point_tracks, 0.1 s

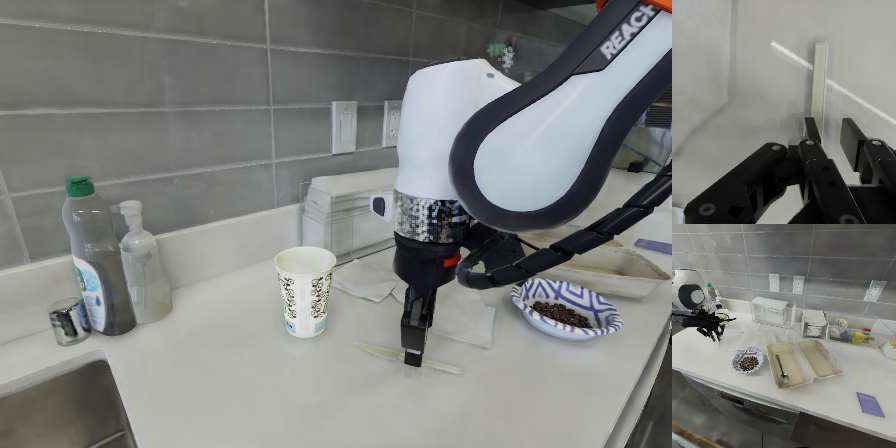R 105 166 468, -1 94 34, -34 32 -89, 24. Camera 345, 2 -93 -36
0: (424.3, 268.4, 0.427)
1: (417.6, 339.7, 0.487)
2: (412.9, 360.8, 0.448)

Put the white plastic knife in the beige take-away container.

0: (417.9, 274.3, 0.435)
1: (411.6, 342.1, 0.498)
2: (406.5, 363.5, 0.459)
